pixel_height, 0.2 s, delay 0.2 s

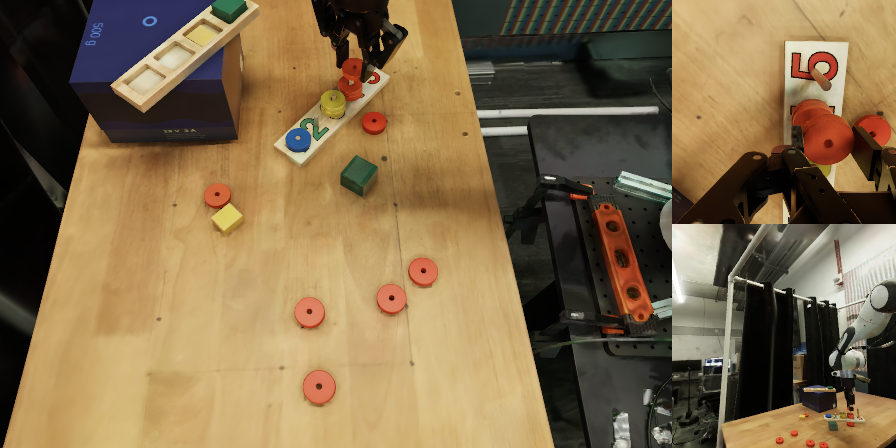R 29 485 500, -1 100 0, 78 1 -63, 37. Camera 554, 0 89 45, 100 0 0

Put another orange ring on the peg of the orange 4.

R353066069500500500464
